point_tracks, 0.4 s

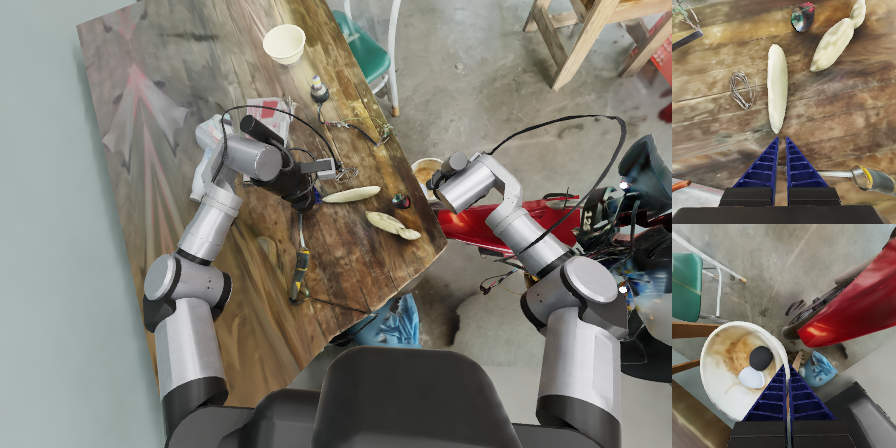R 311 -87 976, 17 -8 98, 74 67 -8, 5. L -43 -65 900, 50 22 84, 16 93 -34, 13. Camera 862, -11 -33 -94
0: (453.0, 192.8, 0.858)
1: (442.9, 190.1, 0.977)
2: (449.7, 196.1, 0.975)
10: (291.6, 184.3, 0.799)
11: (320.4, 204.7, 0.894)
12: (318.5, 193.2, 0.906)

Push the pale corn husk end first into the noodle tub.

0: (450.9, 190.0, 0.861)
1: (441.5, 188.2, 0.979)
2: (447.2, 193.1, 0.978)
10: (288.3, 182.9, 0.806)
11: (317.5, 202.9, 0.901)
12: (315.6, 191.8, 0.912)
